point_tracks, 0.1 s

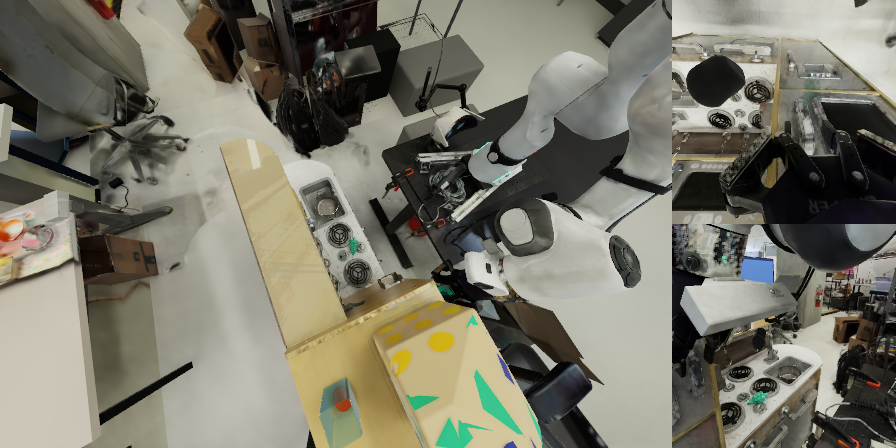R 289 193 548, -31 42 85, 46 85 -25, 43. Camera 986, -1 -27 -96
0: (474.0, 284.2, 0.445)
1: (429.0, 280.1, 0.555)
2: (441.8, 300.5, 0.540)

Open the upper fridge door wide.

0: (473.6, 284.6, 0.445)
1: (428.5, 280.3, 0.555)
2: (441.4, 300.9, 0.540)
